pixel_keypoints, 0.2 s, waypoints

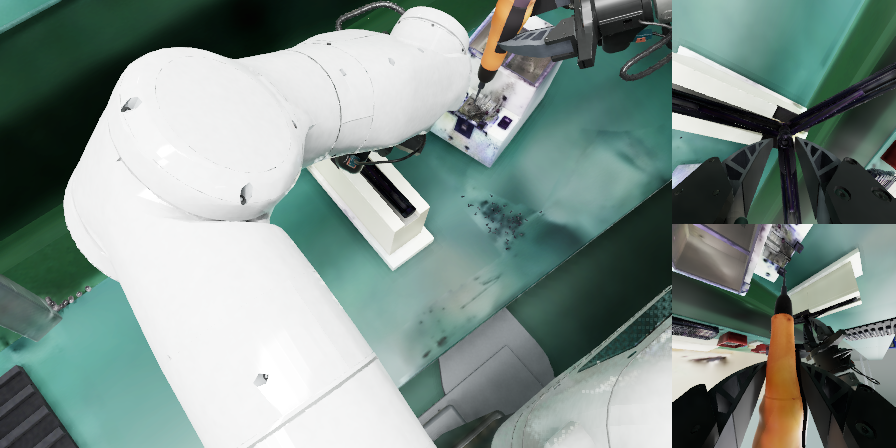R 203 -235 733, -86 12 50, -9 92 -38, 35. L 21 -121 837, -21 10 97, -87 -47 -14, 37. Camera 860, 0 -39 -92

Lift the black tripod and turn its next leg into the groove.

R777160500669197491669216509 L540334501496353500535386501
